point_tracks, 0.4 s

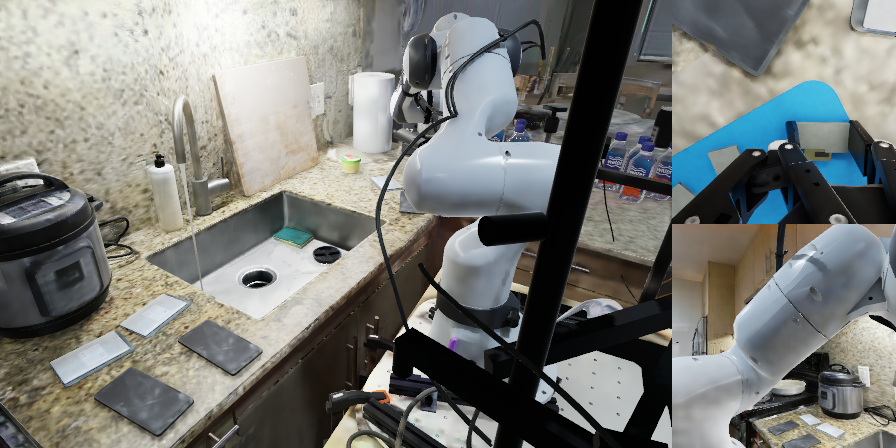R 296 -135 1449, 0 88 47, -43 -42 80, 41. Camera 577, 0 -88 -47
0: (430.1, 147.3, 1.393)
1: (432.1, 185.9, 1.425)
2: (421.1, 179.4, 1.474)

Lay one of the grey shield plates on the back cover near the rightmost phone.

0: (409.9, 136.1, 1.388)
1: (410.7, 174.4, 1.425)
2: (403.7, 169.8, 1.462)
